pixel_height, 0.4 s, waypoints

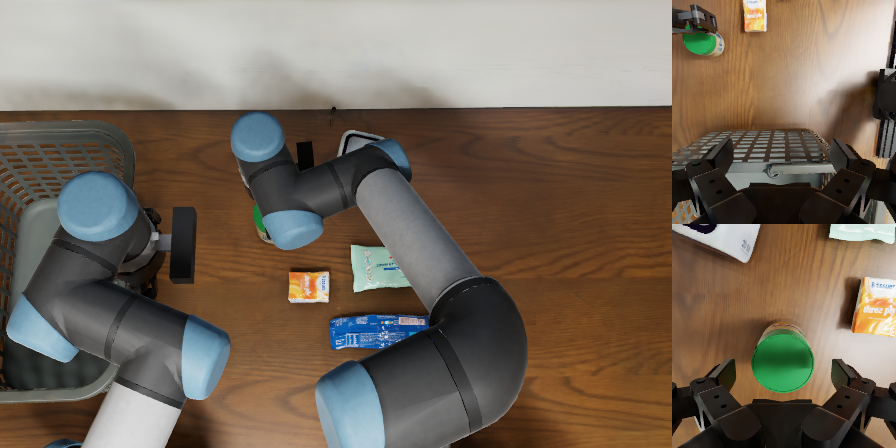R -109 1297 477, 1 100 -1, 10 -1 -99, 85. L -250 1054 284, 0 100 0, 2 0 -100, 85. Camera 1412, 0 95 32, 100 0 0

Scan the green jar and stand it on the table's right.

R273217065501510500500 L156277358500500500501
